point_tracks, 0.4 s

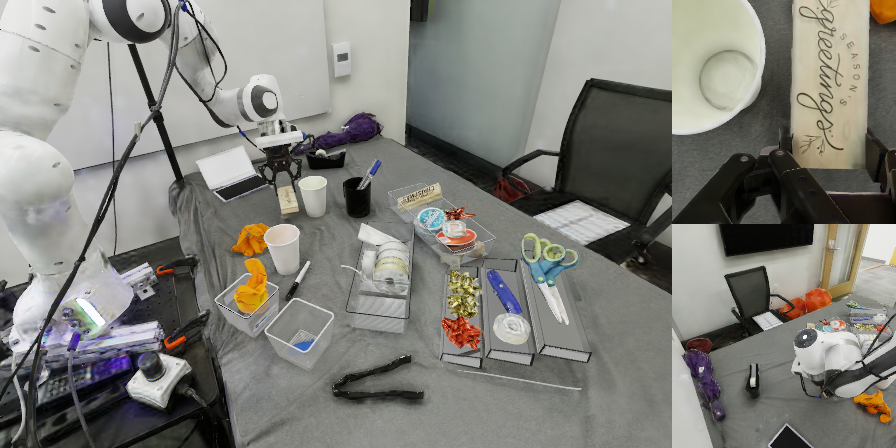R -161 -105 1155, 17 95 25, -97 21 -15, 52. Camera 628, -7 -82 -57
0: (277.6, 153.5, 1.125)
1: (296.5, 189.0, 1.160)
2: (274.3, 193.4, 1.149)

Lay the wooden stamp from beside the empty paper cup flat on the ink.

0: (275.8, 152.2, 1.118)
1: (287.8, 189.4, 1.151)
2: (277.8, 191.1, 1.146)
